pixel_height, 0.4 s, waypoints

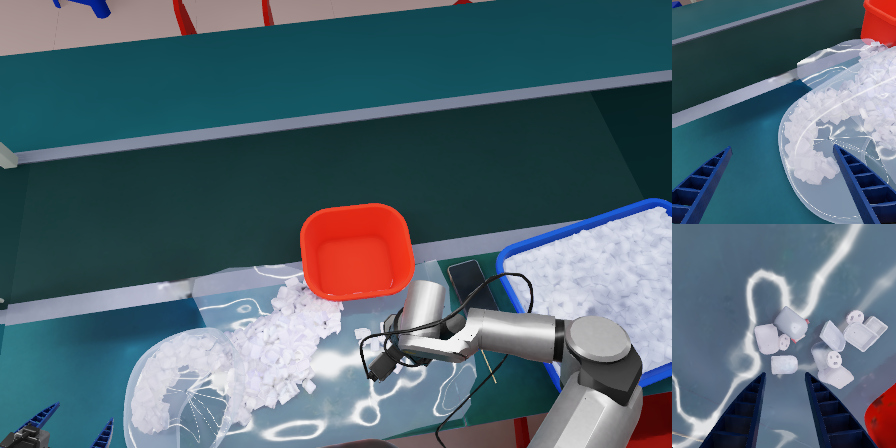R 154 1069 193, 0 100 0, -69 0 72, 38. L -465 908 36, 18 57 80, 97 4 -25, 102. Camera 1115, 0 90 43, 100 0 0

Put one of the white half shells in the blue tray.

R404348029500499500499
